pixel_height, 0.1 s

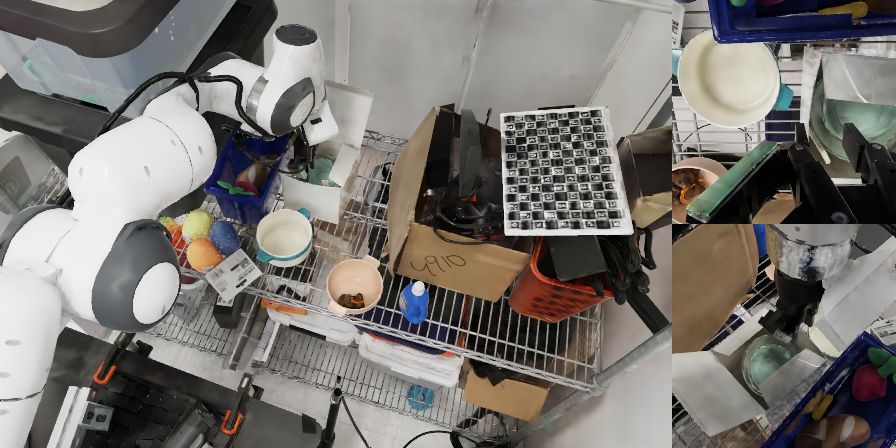R -57 870 701, 0 100 0, 29 0 96, 34. Camera 1038, 1 84 54, 100 -1 0

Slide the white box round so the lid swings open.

R307171167500500500501
